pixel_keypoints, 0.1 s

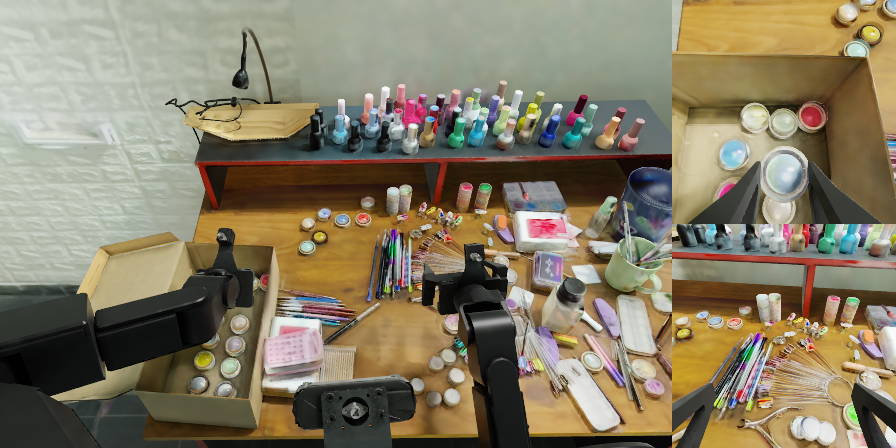R 216 78 855, -8 -49 87, 99 -10 4, 99. L -191 116 913, 7 3 100, 100 3 -8, 33. Camera 855, -2 -66 -75

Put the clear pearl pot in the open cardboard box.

R639627500586568500646558500 L385609522408598521399597518
